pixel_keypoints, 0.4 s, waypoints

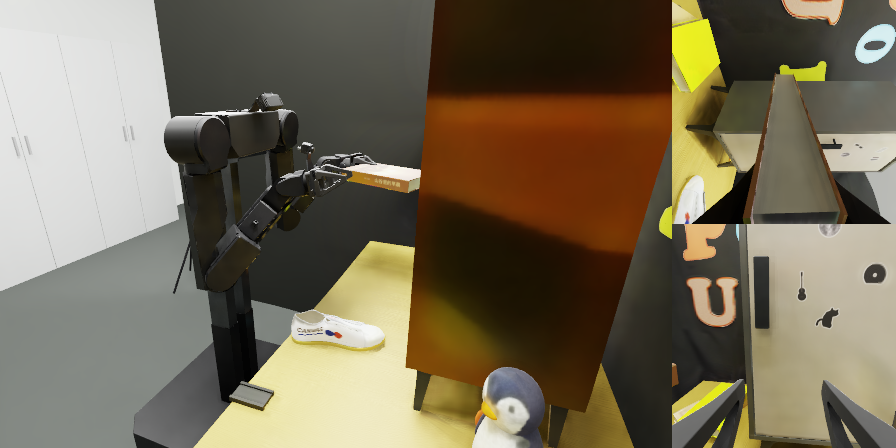R 24 -125 970, 94 -10 -33, -28 33 -90, 59. L 141 -202 1371, 75 23 -63, 1 -94 -33, 39. Base. Camera 653, 0 -94 -34

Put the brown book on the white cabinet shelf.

R468439500513425504505435496 L513413500538416505537424495 B486495505
